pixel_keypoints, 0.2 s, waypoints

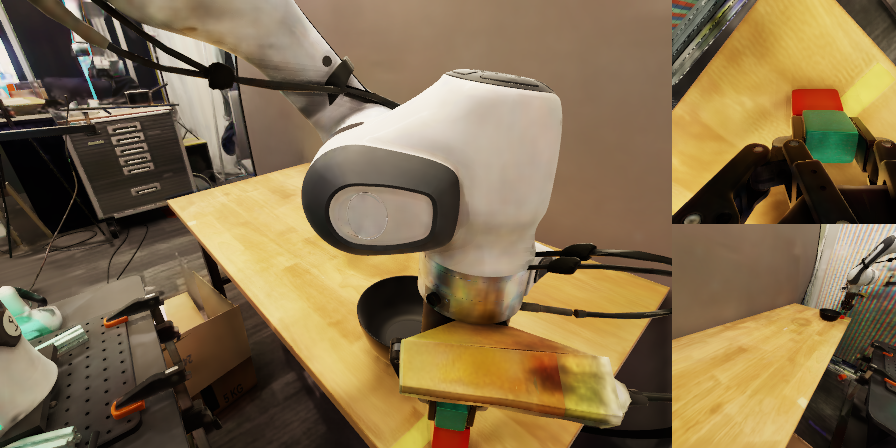R 129 210 375, 6 89 46, -98 -4 20, 32. Camera 417, -6 -89 -45

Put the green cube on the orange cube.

R627659499624778508605774490
